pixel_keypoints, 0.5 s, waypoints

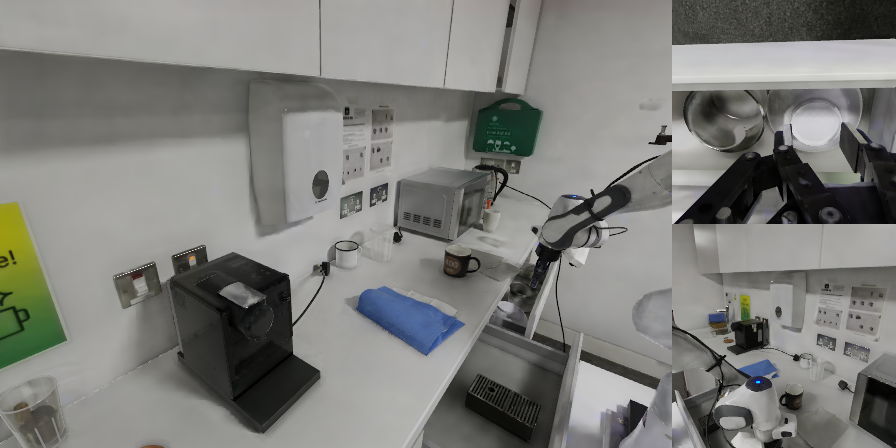R 726 210 1187, -6 87 49, -65 34 -68, 41. Camera 594, 0 -94 -35

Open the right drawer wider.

R708553549696589537693597543
